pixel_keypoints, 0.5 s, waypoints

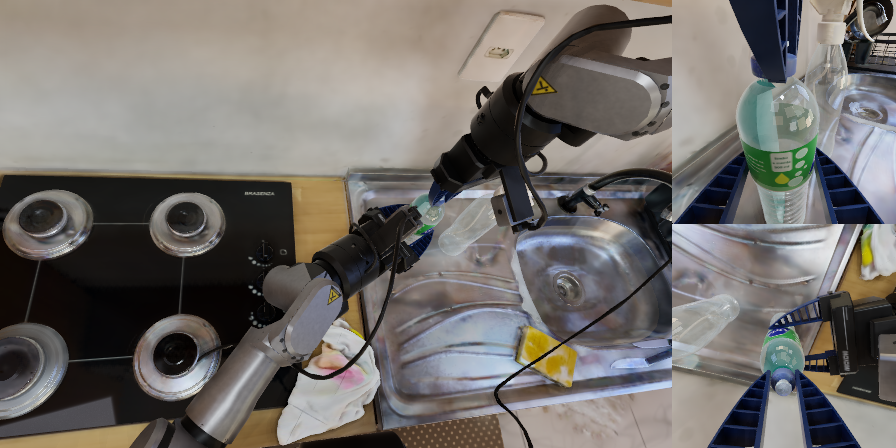R 173 -45 631, -22 43 88, -89 28 -36, 24. L 151 -3 715, 73 -39 56, 59 77 -24, 57. Camera 711, 21 -43 -88

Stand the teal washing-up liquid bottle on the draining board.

R642399507609464496597459517 L536538501585509509572487495
